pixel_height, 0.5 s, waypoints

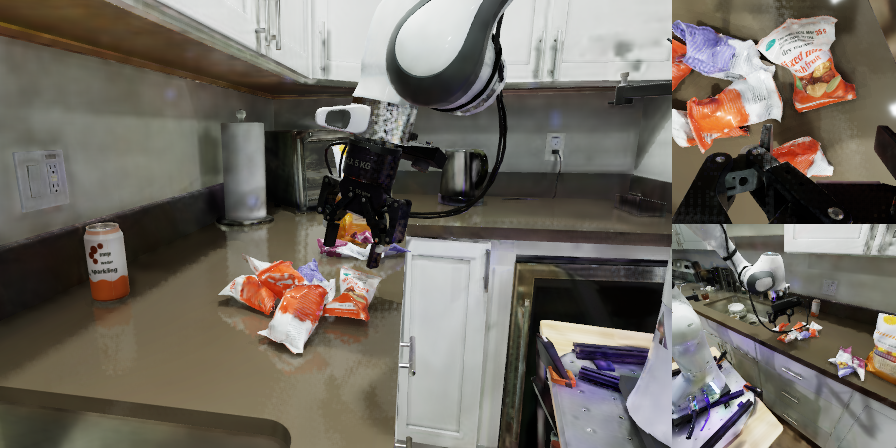R 20 177 582, -21 98 4, 72 18 -67, 81. Camera 282, 0 22 98, 100 0 0

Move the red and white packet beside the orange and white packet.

R353255105500501499501
